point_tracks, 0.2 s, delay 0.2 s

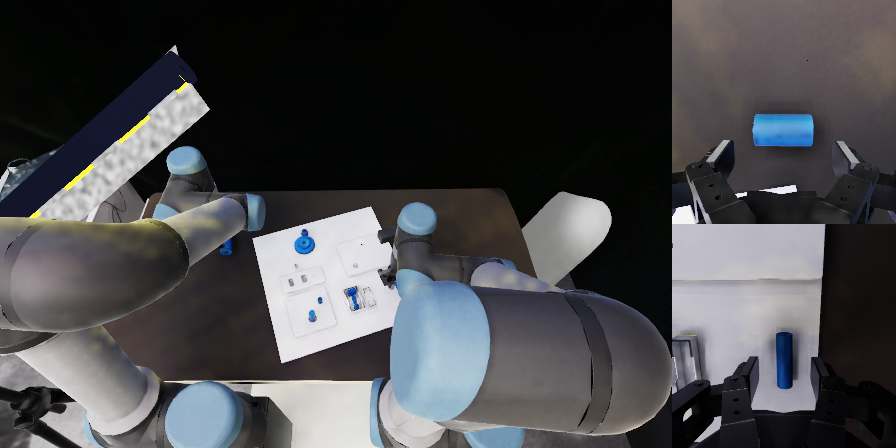R 171 153 976, 2 57 82, 95 -27 17, 41. L -326 25 1031, 1 57 82, -15 -81 56, 75. Camera 934, -1 -57 -82
0: (406.3, 259.1, 0.878)
1: (389.4, 284.5, 0.971)
2: (410.4, 277.9, 0.981)
10: (208.3, 207.0, 0.932)
11: (221.4, 219.2, 1.058)
12: (220.5, 246.9, 1.005)

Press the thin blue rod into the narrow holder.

10: (205.6, 201.7, 0.914)
11: (219.2, 214.9, 1.039)
12: (218.1, 242.8, 0.986)
